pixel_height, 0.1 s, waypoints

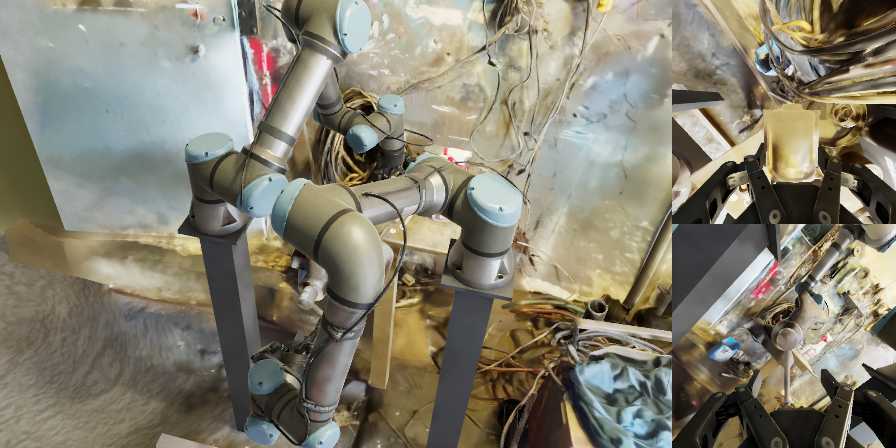R -58 1210 1007, 32 0 95, 62 -75 -21, 88. L 177 1204 1557, 7 100 6, 76 -9 64, 74. Camera 1243, 0 66 76, 100 0 0

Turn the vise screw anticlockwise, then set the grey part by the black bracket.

R312326034500500499500 L392191028500501500460
